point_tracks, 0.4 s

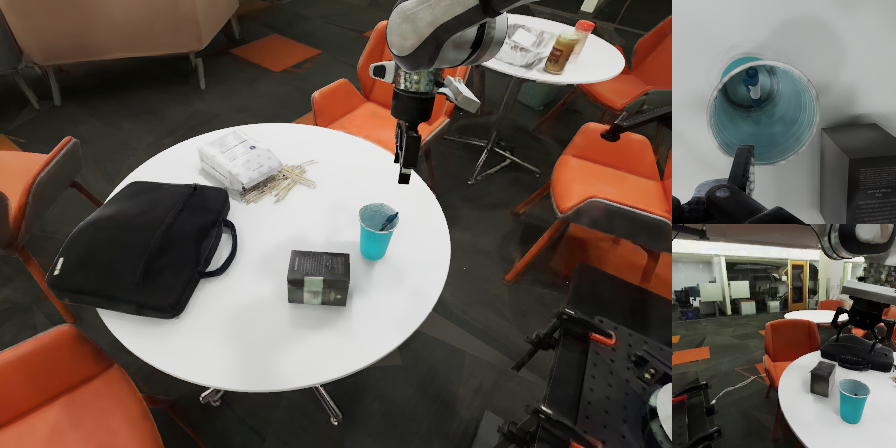R 129 -101 783, -6 83 55, -4 55 -84, 88. Camera 739, 7 -70 -71
0: (410.8, 113.7, 0.717)
1: (398.4, 162.0, 0.828)
2: (403.6, 186.0, 0.738)

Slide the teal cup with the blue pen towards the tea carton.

0: (395.3, 118.2, 0.772)
1: (384.2, 163.6, 0.882)
2: (390.7, 185.6, 0.791)
